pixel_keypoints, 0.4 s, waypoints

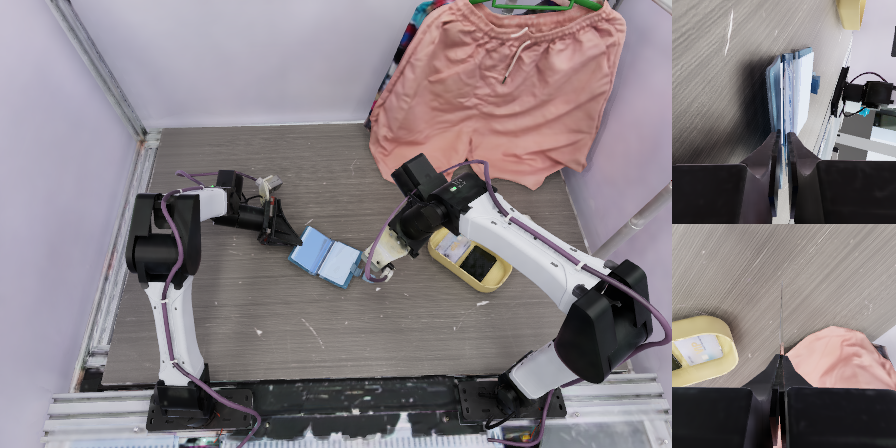R 141 4 854, -27 27 92, -70 -71 0, 0. L -92 38 981, 93 17 33, 36 -33 -87, 5. Camera 904, -1 -49 -87

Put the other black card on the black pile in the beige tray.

R616464508607515495602510501 L411512500463523503460525497
